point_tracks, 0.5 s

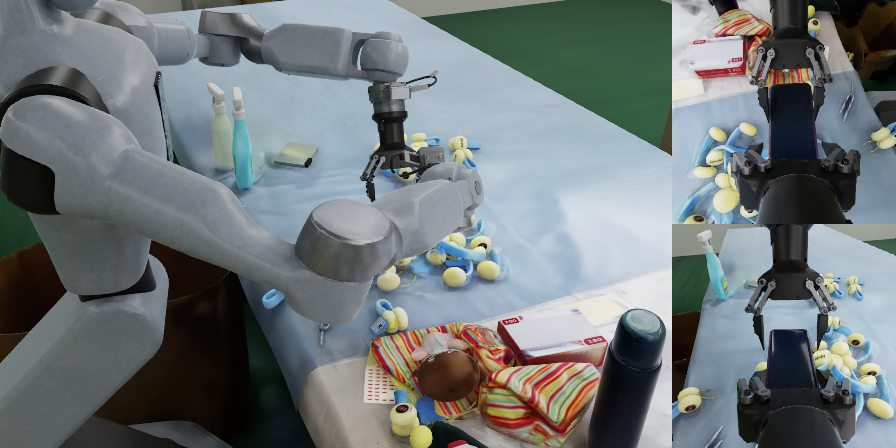R 130 -3 1327, -13 14 98, 99 -9 14, 75. L 122 -31 1361, 9 99 9, -98 10 -14, 90. Camera 854, 0 -85 -53
0: (418.1, 212.4, 1.209)
1: (379.0, 224.4, 1.320)
2: (426.6, 220.1, 1.333)
10: (392.7, 147.8, 1.350)
11: (370.4, 211.0, 1.353)
12: (424.1, 205.8, 1.369)

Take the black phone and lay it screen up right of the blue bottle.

0: (418.1, 212.6, 1.209)
1: (384.2, 224.1, 1.321)
2: (421.5, 220.7, 1.332)
10: (393.0, 151.7, 1.350)
11: (379.4, 214.0, 1.356)
12: (415.4, 210.6, 1.367)
